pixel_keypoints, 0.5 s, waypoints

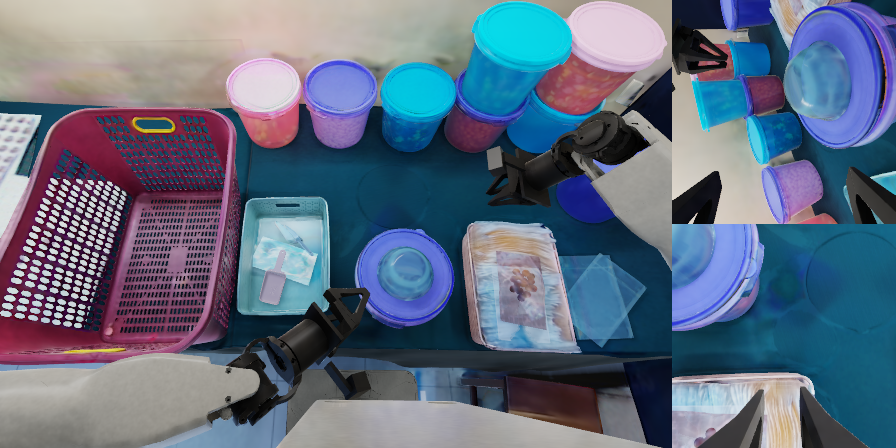R 321 -55 674, -42 34 84, 10 -90 42, 22. L 30 138 553, 68 -33 65, -35 63 69, 77. Base. Head 0 66. Camera 896, 0 -41 -91

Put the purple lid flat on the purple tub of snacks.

R713417500657475498656445502 L463685499505644503529600497 B500500501
